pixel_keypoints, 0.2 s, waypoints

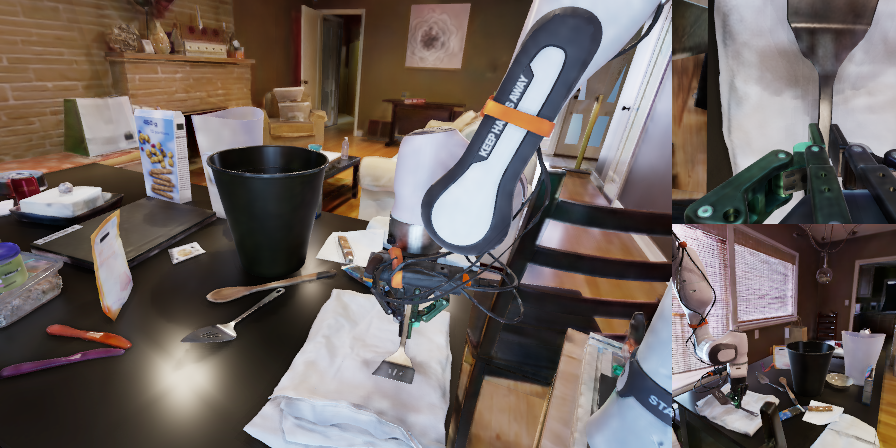R 123 187 635, -2 93 38, -95 -13 28, 11. Camera 479, 4 -91 -41

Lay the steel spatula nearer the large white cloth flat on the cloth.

R575581514573667521562663516
